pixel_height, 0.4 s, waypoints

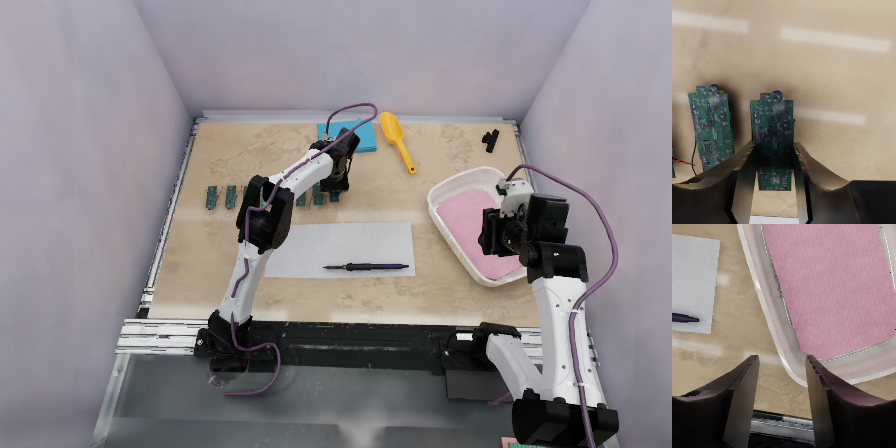R 339 765 376, -10 72 68, 99 0 14, 39. L -26 947 631, -6 91 41, 100 2 8, 28. Camera 977, -2 88 48, 100 2 0

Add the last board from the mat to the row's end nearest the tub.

R491237212500498500501 L336191027502504497486
